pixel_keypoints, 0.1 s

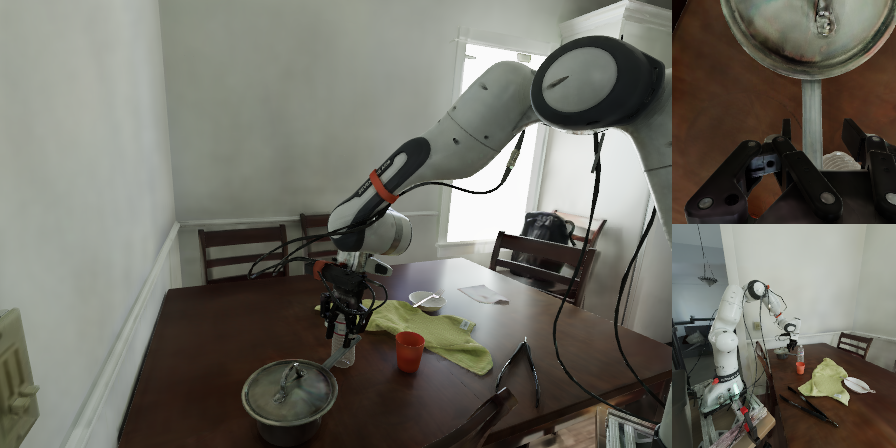R 4 271 770, -20 98 1, -75 -16 64, 47. Camera 556, 3 -98 -21

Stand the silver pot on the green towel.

R510603499513687497488669502
